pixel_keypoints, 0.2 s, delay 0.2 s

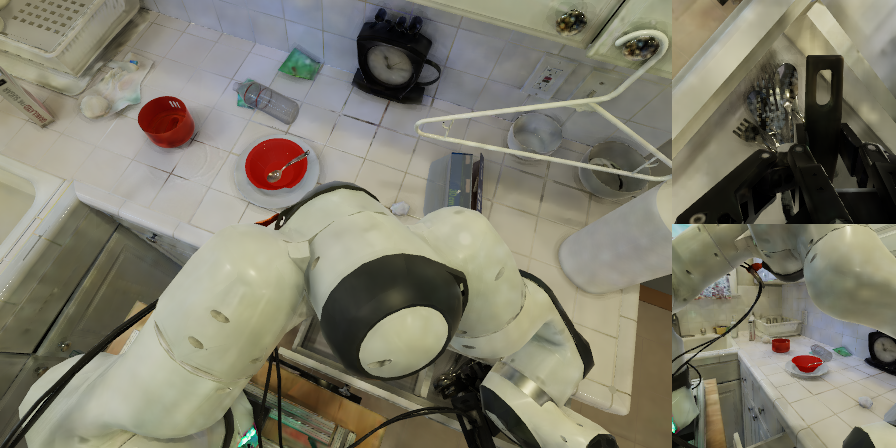R 287 353 812, -18 13 97, -37 -93 5, 28. Camera 811, 0 -38 -93

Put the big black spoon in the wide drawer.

R642756572622730566617719563
